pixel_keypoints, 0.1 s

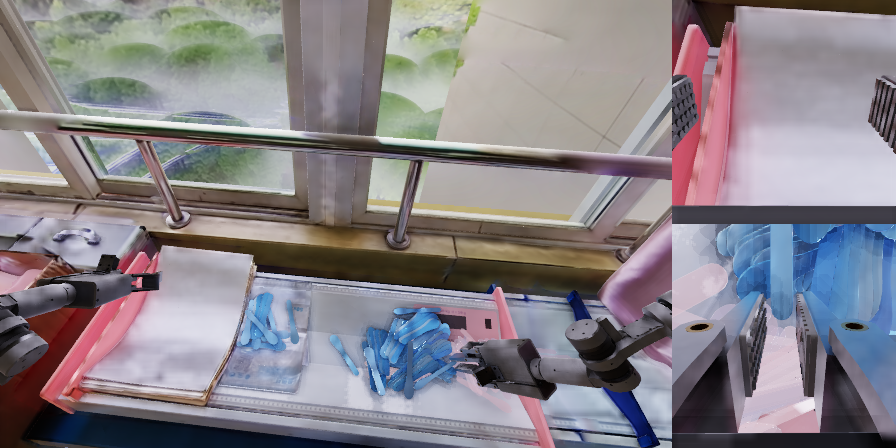R 287 320 741, -36 32 88, -44 -89 15, 16. L -436 114 714, 0 1 100, 100 5 0, 81. Base. Camera 747, 3 -72 -69

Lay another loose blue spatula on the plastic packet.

R664710504627719503617693504 L267591500328578500284575500 B500500500
